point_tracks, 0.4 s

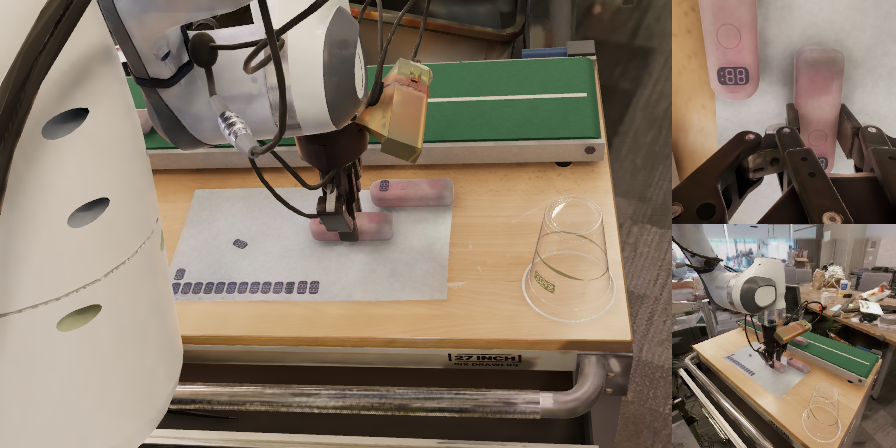R 17 -2 939, 16 68 72, -14 74 -66, 30. Camera 697, -16 -68 -72
0: (333.4, 143.1, 0.853)
1: (353.3, 206.1, 0.955)
2: (347.7, 238.4, 0.922)

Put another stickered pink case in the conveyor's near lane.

0: (327.0, 116.2, 0.827)
1: (346.5, 193.4, 0.920)
2: (344.1, 206.5, 0.907)
